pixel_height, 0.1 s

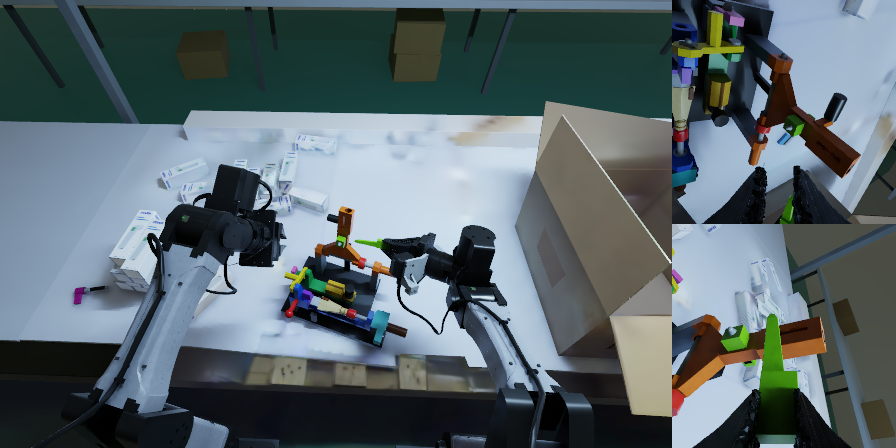R 106 611 427, -82 18 54, 12 -87 47, 17. L -116 564 404, 31 82 48, 5 -52 85, 16. Camera 872, -1 78 62, 100 1 0

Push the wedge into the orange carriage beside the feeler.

R392250260470498513483 L280242308500500500501
